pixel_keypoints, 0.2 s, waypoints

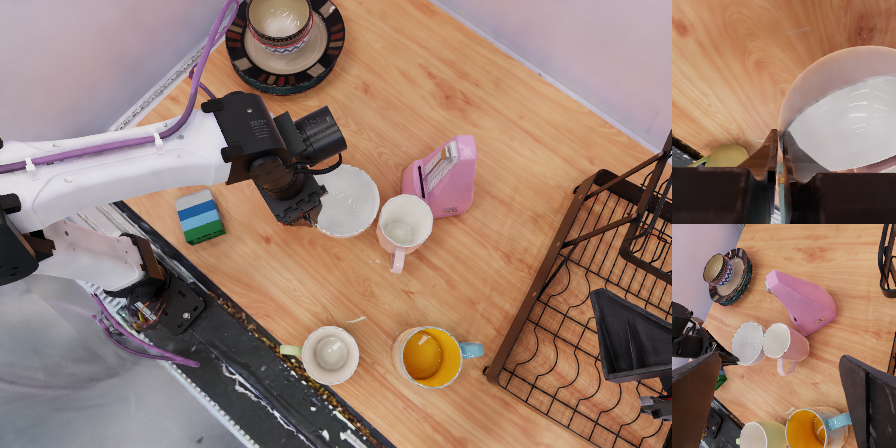R 270 80 397, 0 -85 53, 80 32 51, 86. L -42 -12 682, 11 19 98, 85 -53 1, 3. Camera 763, 0 -25 -97

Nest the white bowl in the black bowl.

R853856500770613500823651500 L449404478472433483462445483
